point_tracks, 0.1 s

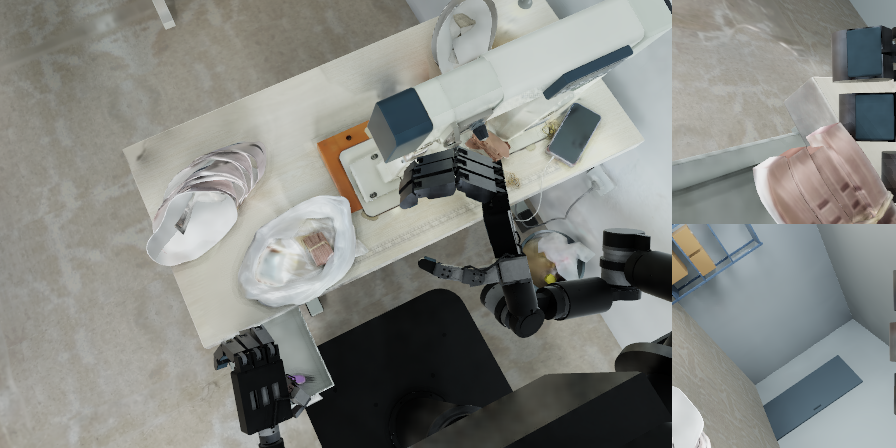R 127 20 792, -94 24 25, 23 97 -6, 80, tips -112 -54 138, -135 -143 137, -110 -163 136, -85 -182 129. L -184 302 1163, -47 8 88, -67 -68 -30, 33, tips -113 61 134, -117 120 117, -81 126 126, -54 139 121. Camera 1211, 0 -28 -96
0: (500.8, 217.6, 0.762)
1: (412.1, 205.0, 0.795)
2: (428.3, 269.4, 0.788)
3: (-0.112, -0.054, 0.138)
4: (-0.135, -0.143, 0.137)
5: (-0.110, -0.163, 0.136)
6: (-0.085, -0.182, 0.129)
10: (273.4, 368.7, 1.058)
11: (244.8, 352.6, 1.155)
12: (262.0, 367.1, 1.171)
13: (-0.113, 0.061, 0.134)
14: (-0.117, 0.120, 0.117)
15: (-0.081, 0.126, 0.126)
16: (-0.054, 0.139, 0.121)

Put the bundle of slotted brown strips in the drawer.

0: (498.8, 217.0, 0.765)
1: (410.7, 204.7, 0.798)
2: (426.6, 268.3, 0.791)
3: (-0.112, -0.055, 0.138)
4: (-0.136, -0.144, 0.137)
5: (-0.110, -0.164, 0.136)
10: (274.0, 369.1, 1.071)
11: (245.8, 353.3, 1.168)
12: (262.3, 367.5, 1.184)
